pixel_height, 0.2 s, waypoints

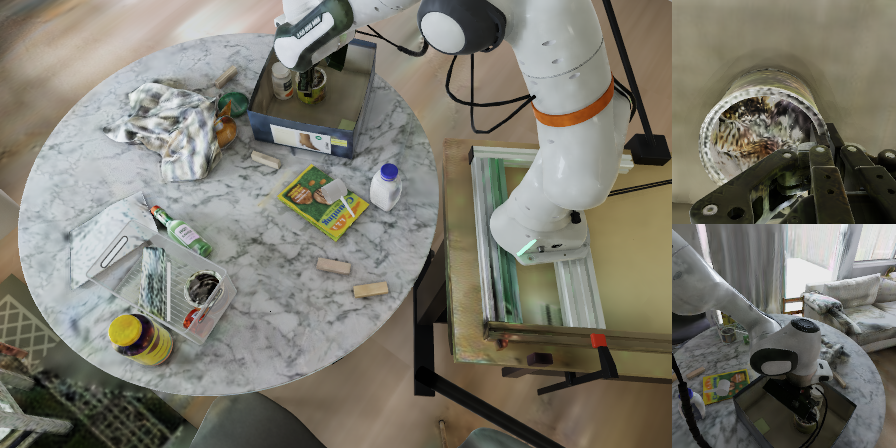R -72 941 868, 0 100 0, -15 0 -99, 5. Camera 992, 0 89 45, 100 0 0

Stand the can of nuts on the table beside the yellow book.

R308092051500502500495
